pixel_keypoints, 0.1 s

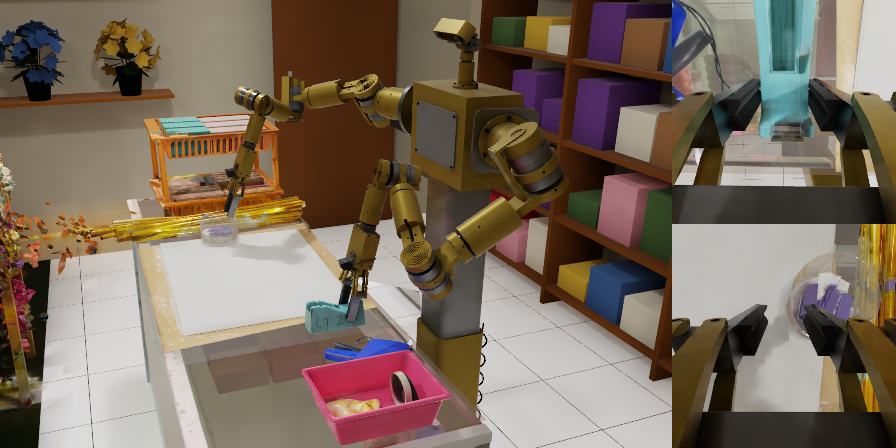R -356 -42 2294, -32 93 21, -35 -32 88, 39. L 27 225 1777, -23 94 25, -35 -32 88, 46. Camera 872, 0 -94 -34

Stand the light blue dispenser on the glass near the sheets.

R404431500396486498392476502 L522570502510631491513636513
